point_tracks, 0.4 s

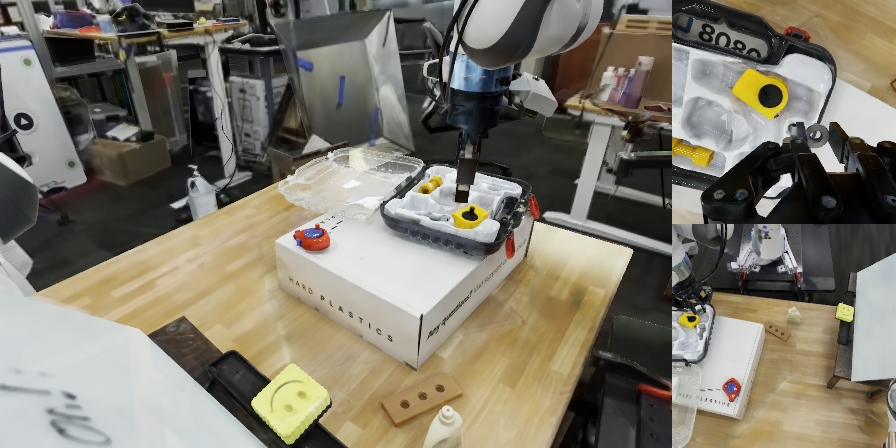R 207 -53 708, 2 86 50, -27 49 -83, 24. Camera 538, -3 -87 -50
0: (472.5, 119.1, 0.647)
1: (462.9, 185.9, 0.726)
2: (462.1, 197.2, 0.689)

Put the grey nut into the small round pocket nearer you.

0: (487.2, 108.8, 0.691)
1: (477.1, 175.7, 0.759)
2: (477.0, 180.2, 0.742)
